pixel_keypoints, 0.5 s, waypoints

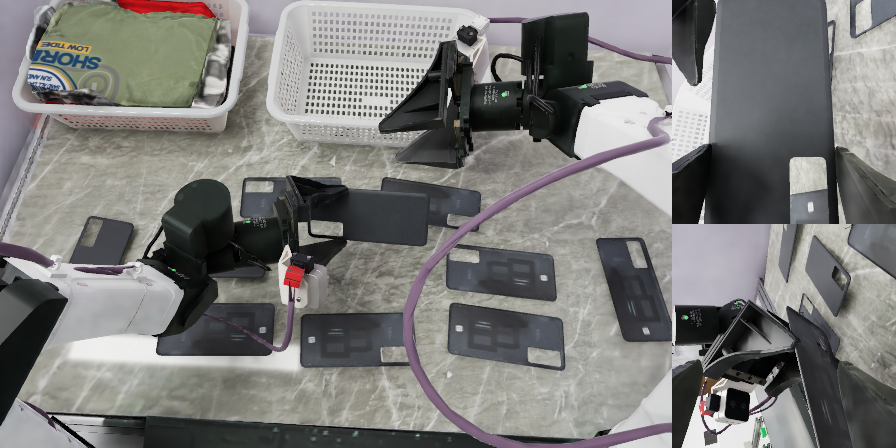R 81 -111 621, -93 -3 36, 33 29 90, 86. L 5 -6 651, 97 -12 22, 1 90 44, 76. Camera 702, 0 -46 -89

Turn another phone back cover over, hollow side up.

R671396458562372407566455413 L393503395501489378488430315
